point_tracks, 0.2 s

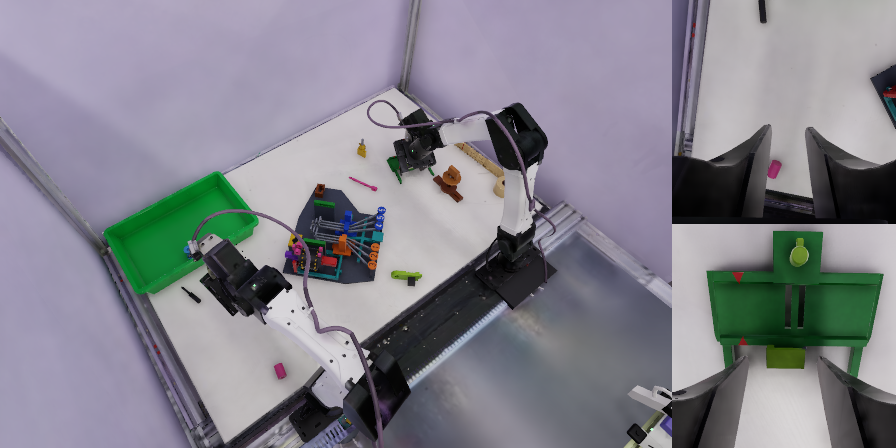R 244 -180 1366, -14 9 99, 95 -26 16, 61. L -221 152 914, -49 6 87, 66 -63 41, 33. Camera 1055, 0 -55 -83
0: (423.9, 159.6, 1.248)
1: (399.7, 171.4, 1.360)
2: (422.7, 165.6, 1.373)
10: (251.6, 299.4, 0.810)
11: (243.2, 285.7, 0.925)
12: (224.8, 302.6, 0.903)

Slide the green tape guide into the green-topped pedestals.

0: (423.7, 158.1, 1.247)
1: (399.1, 169.6, 1.359)
2: (422.2, 163.7, 1.372)
10: (251.5, 299.4, 0.810)
11: (243.2, 285.8, 0.925)
12: (224.8, 302.6, 0.903)
